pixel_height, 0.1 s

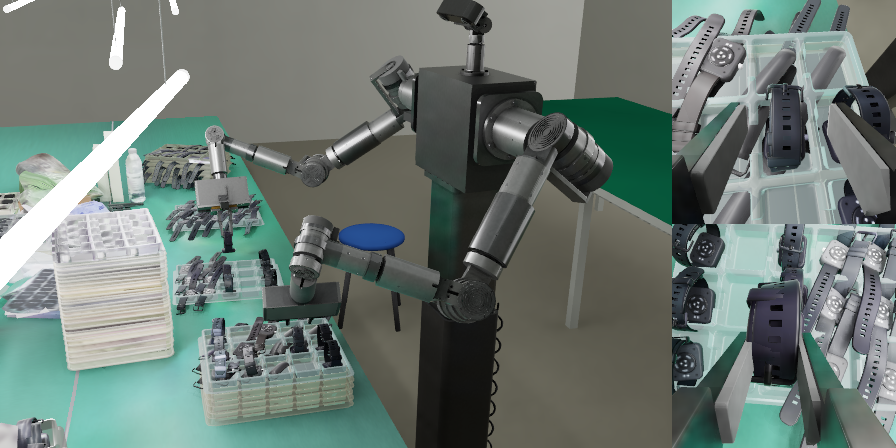R -317 770 2046, 15 83 -54, -97 2 -24, 19. L -79 737 1430, -9 71 70, 99 -2 14, 39. Camera 903, 0 34 94, 100 0 0

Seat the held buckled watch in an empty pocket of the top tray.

R230241144501499499493 L298320166500500500498
